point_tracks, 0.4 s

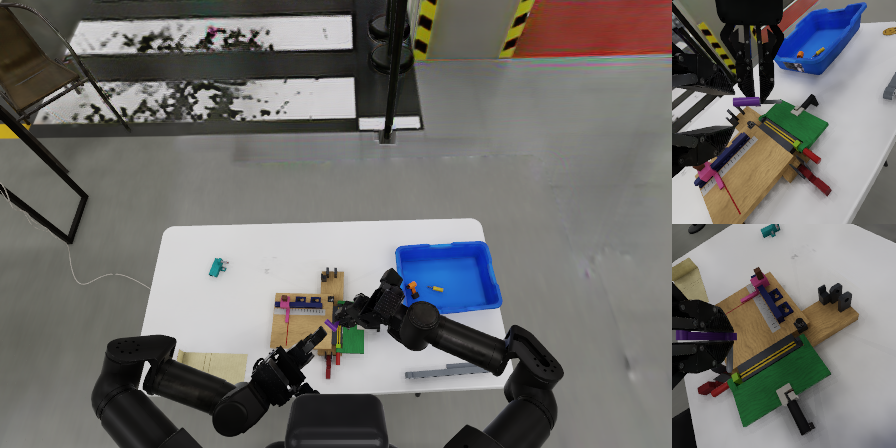R 13 279 1192, -45 36 82, 72 69 10, 10. L -52 303 1113, 36 -18 91, -69 60 39, 36. Camera 1339, -2 -49 -87
0: (361.2, 311.9, 1.094)
1: (336.9, 315.8, 1.191)
2: (344.1, 322.6, 1.194)
10: (297.3, 355.8, 1.003)
11: (310.1, 340.0, 1.124)
12: (324.1, 329.8, 1.101)

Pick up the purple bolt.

0: (361.2, 312.0, 1.094)
1: (338.1, 317.0, 1.192)
2: (343.0, 321.6, 1.194)
10: (302.0, 355.1, 1.011)
11: (317.1, 340.0, 1.130)
12: (330.5, 329.5, 1.105)
